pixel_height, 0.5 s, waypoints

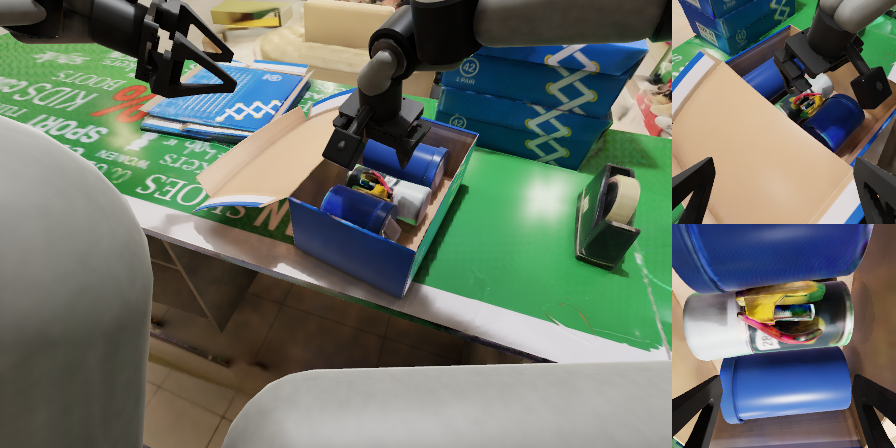R 72 314 444, 13 97 22, -80 -3 59, 83. L -142 178 433, 84 50 21, 24 0 -97, 88. Base. Camera 446, 0 74 67, 100 0 0

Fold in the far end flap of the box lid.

R388134151498526519489 L224067268500500500502
